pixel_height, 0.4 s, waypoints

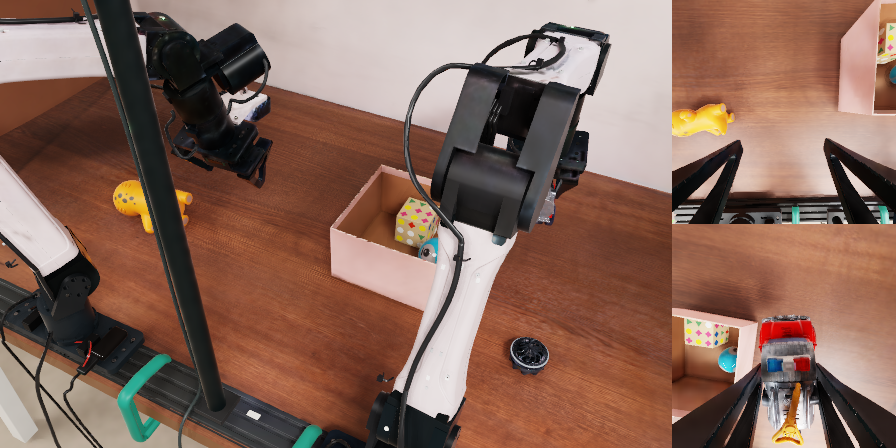R 291 550 703, 11 96 24, 96 -4 -29, 50. L -150 543 731, 16 94 31, 89 0 -46, 85. Camera 717, 0 66 75, 100 0 0

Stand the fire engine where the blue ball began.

R526224098499495505459 L234172173501500501500
